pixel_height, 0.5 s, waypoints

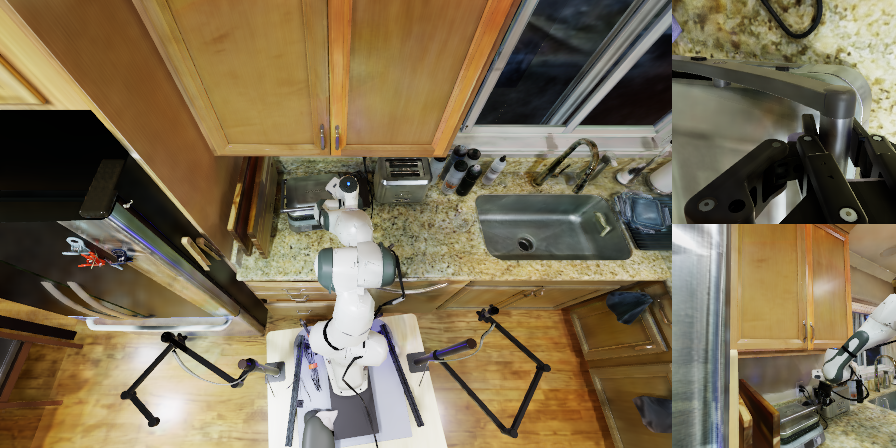R 32 1257 761, -4 95 31, 10 31 -94, 21. Camera 1436, 0 89 47, 100 0 0

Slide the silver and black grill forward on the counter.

R347214198497518499480
